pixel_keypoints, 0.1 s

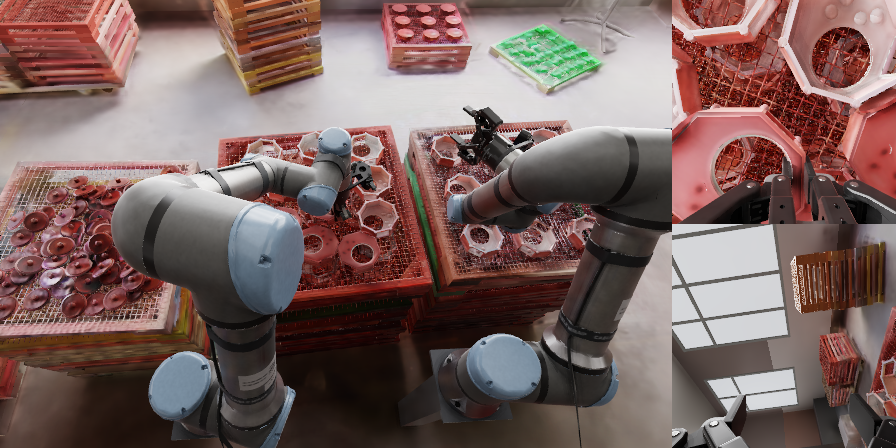R 324 -273 968, -56 -70 44, -11 59 80, 87. L 2 -24 1070, 1 51 86, 47 76 -46, 14. Camera 954, 0 -53 -85

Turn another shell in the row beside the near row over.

R638389487608322479594376486 L495416422501463429498456425
